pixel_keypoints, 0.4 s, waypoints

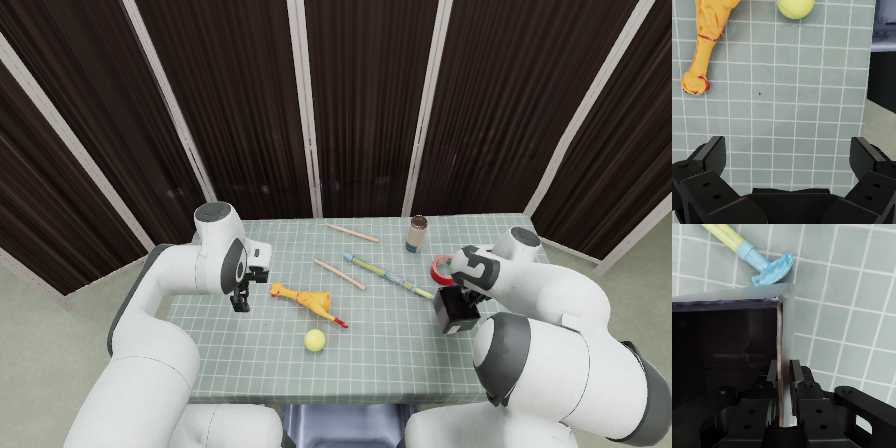R 415 237 1071, -8 64 77, 99 -5 15, 8. L -232 185 936, 2 64 77, -1 77 -64, 85. Camera 1147, -3 -63 -77

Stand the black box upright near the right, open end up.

R671588508649619507661617507
